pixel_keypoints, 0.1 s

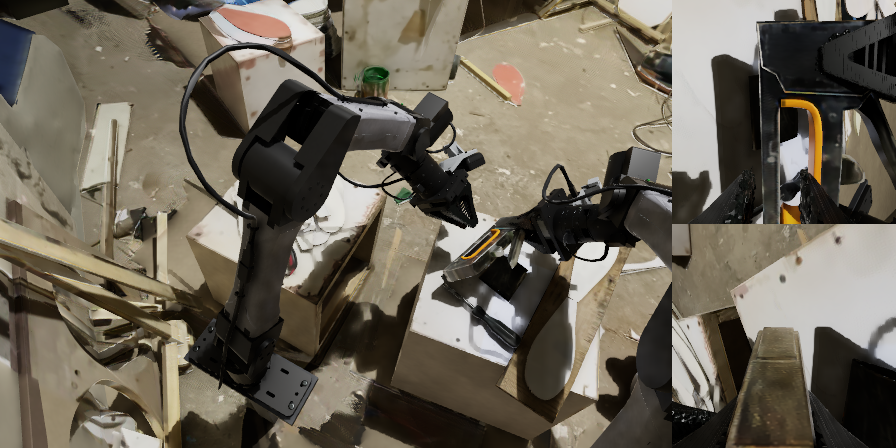R 322 6 759, -45 5 89, 50 84 20, 25. L 230 -5 756, 70 65 29, 41 -4 -91, 24. Camera 704, 0 -58 -81

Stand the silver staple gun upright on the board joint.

R752494481684495488688510482 L573418465628488468611490469
